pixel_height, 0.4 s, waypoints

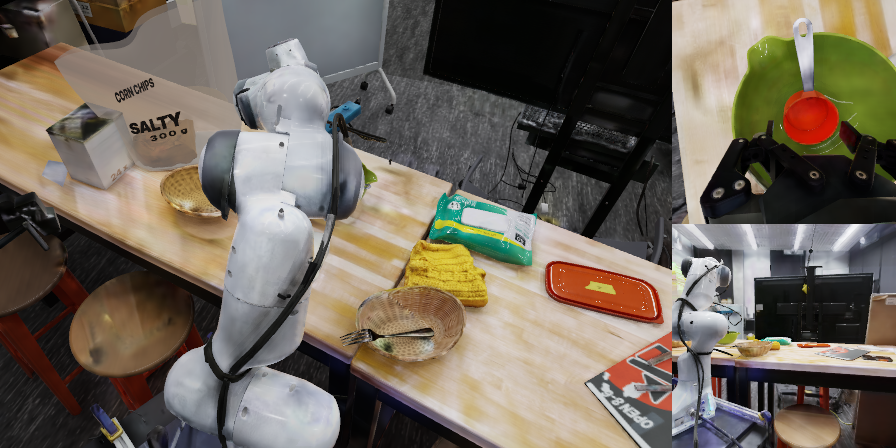R 2 768 893, 32 93 -19, -63 6 -78, 82. Camera 828, 1 72 69, 100 -2 0

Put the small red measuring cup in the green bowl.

R328161120499499501499
